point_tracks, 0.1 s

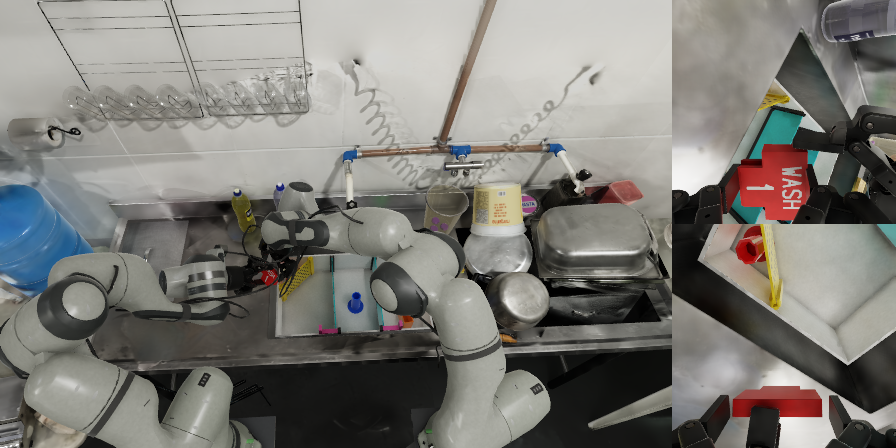R -210 156 1313, -31 75 58, 68 60 -42, 88. L -230 166 1321, 65 1 76, 47 -79 -39, 60. Camera 1250, 0 -56 -83
0: (280.3, 245.2, 1.243)
1: (261.9, 261.1, 1.336)
2: (282.1, 282.6, 1.291)
10: (235.6, 277.7, 1.229)
11: (271.1, 265.2, 1.305)
12: (261.4, 283.4, 1.336)

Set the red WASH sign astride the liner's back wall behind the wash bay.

0: (280.0, 245.2, 1.244)
1: (261.4, 261.0, 1.336)
2: (281.8, 282.6, 1.291)
10: (235.6, 277.7, 1.229)
11: (268.7, 269.8, 1.313)
12: (263.8, 279.0, 1.328)
